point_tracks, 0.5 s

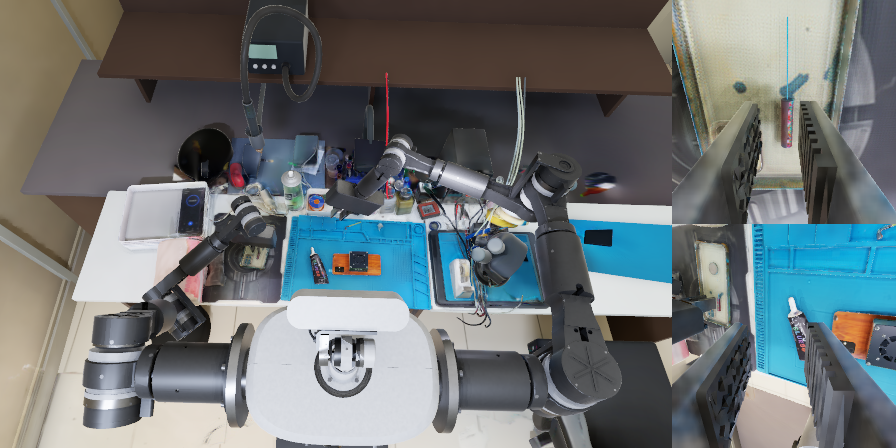R 6 -29 1205, -45 40 80, 89 23 38, 24. L -263 82 1350, -2 47 88, 99 16 -6, 17. Camera 1270, 2 -48 -88
0: (357.6, 195.8, 1.109)
1: (331.2, 212.5, 1.197)
2: (344.4, 216.1, 1.214)
10: (251.1, 232.1, 1.244)
11: (262.4, 249.4, 1.348)
12: (251.5, 247.6, 1.351)

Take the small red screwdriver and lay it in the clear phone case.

0: (357.6, 195.7, 1.109)
1: (331.3, 212.5, 1.197)
2: (344.4, 216.0, 1.214)
10: (252.7, 215.3, 1.212)
11: (264.5, 234.2, 1.316)
12: (253.4, 232.5, 1.319)
